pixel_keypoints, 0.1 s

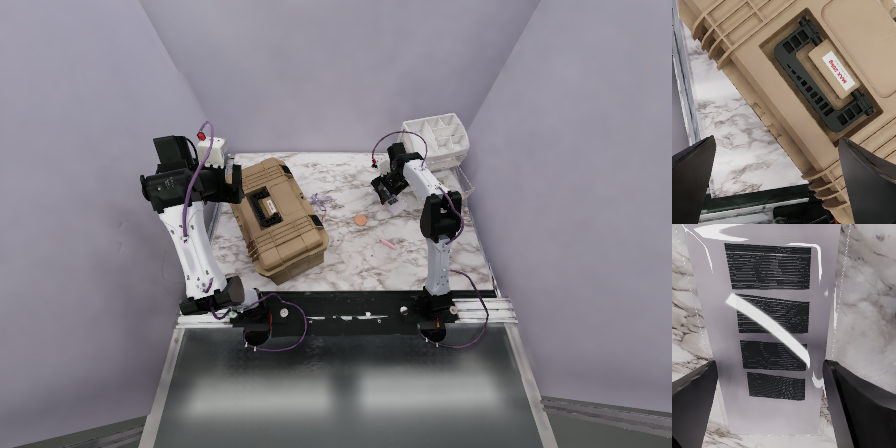R 226 -118 1083, -19 27 94, 78 -54 32, 74. L -310 -94 719, 10 -26 96, 99 14 -7, 86. Camera 953, 1 -49 -87

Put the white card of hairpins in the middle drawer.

R567442465546464473562455466 L366461500411455500373447500
